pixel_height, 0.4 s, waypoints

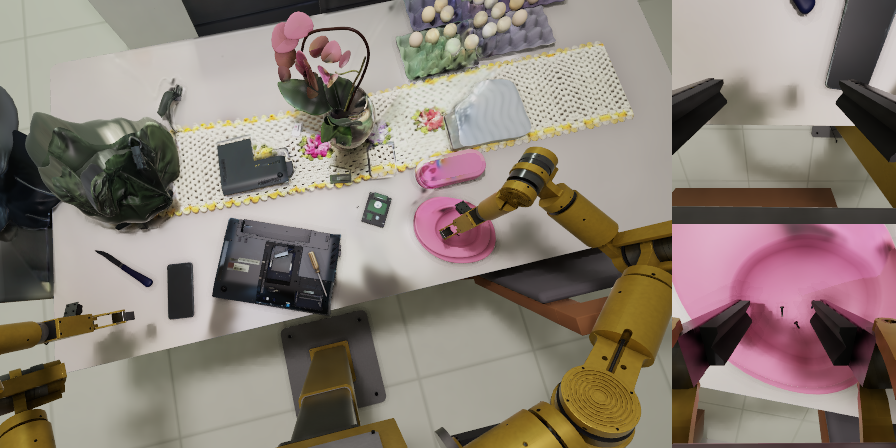R 348 1009 176, 0 100 -1, 88 1 47, 53. L -578 918 -80, 2 100 2, 97 -2 24, 91. Camera 1052, 0 98 19, 100 0 0

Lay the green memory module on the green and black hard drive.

R435212102524521507524 L113320134500500500500
